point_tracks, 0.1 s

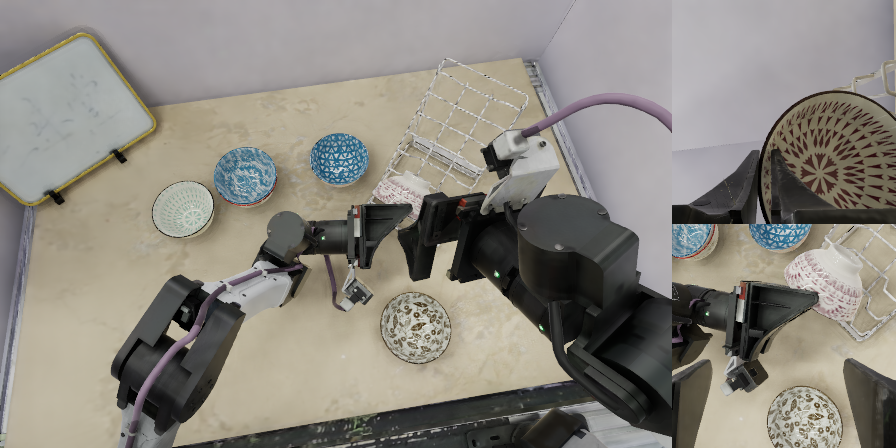R 126 4 484, -34 -53 78, 94 -16 30, 87. L 110 -16 636, 99 -2 -13, 13 3 99, 6. Camera 738, -1 -37 -93
0: (505.2, 291.4, 0.390)
1: (400.3, 234.2, 0.468)
2: (475.5, 220.0, 0.500)
10: (330.8, 215.9, 0.651)
11: (404.3, 214.4, 0.649)
12: (405.0, 213.4, 0.623)

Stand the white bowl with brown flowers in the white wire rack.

0: (505.2, 291.4, 0.390)
1: (400.3, 234.2, 0.468)
2: (475.5, 219.9, 0.500)
10: (334.7, 219.4, 0.664)
11: (406.9, 219.2, 0.659)
12: (407.5, 218.9, 0.639)
